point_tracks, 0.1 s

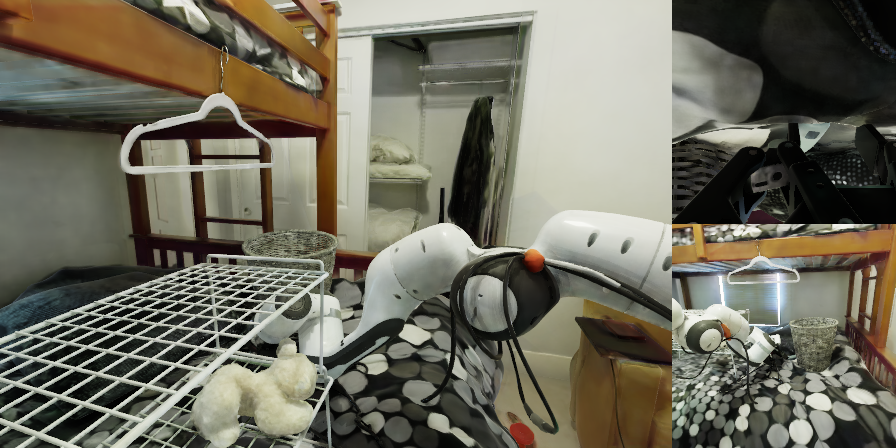R -236 338 867, -45 55 70, -82 6 -57, 45. Camera 628, 1 -98 -21
0: (260.3, 336.8, 0.782)
1: (259.2, 347.3, 0.885)
2: (235.3, 354.2, 0.848)

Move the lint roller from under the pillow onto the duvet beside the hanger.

0: (260.4, 338.3, 0.801)
1: (260.2, 348.9, 0.903)
2: (236.8, 355.4, 0.868)
